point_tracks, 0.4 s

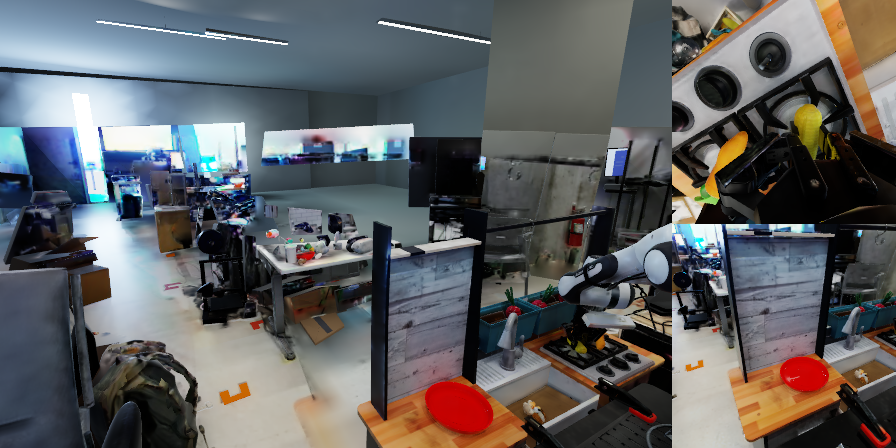R 858 432 1140, 1 94 33, -100 -2 9, 27. Camera 841, 0 -97 -23
0: (586.8, 317.3, 1.100)
1: (585.6, 346.4, 1.138)
2: (571.4, 345.7, 1.142)

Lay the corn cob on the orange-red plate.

0: (589.0, 309.6, 1.087)
1: (583.5, 339.2, 1.126)
2: (577.5, 338.9, 1.128)
